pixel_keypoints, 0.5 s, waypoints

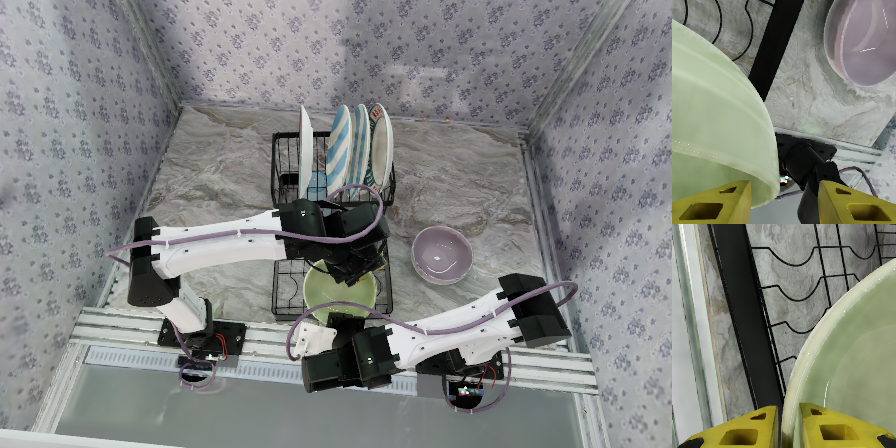R -8 210 823, -31 -19 93, 19 -97 -14, 7. L 67 93 782, 46 35 81, 80 -55 -22, 27. Camera 947, 1 -49 -87

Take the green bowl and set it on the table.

R515688497495650496496636496 L503542489540559490519579491
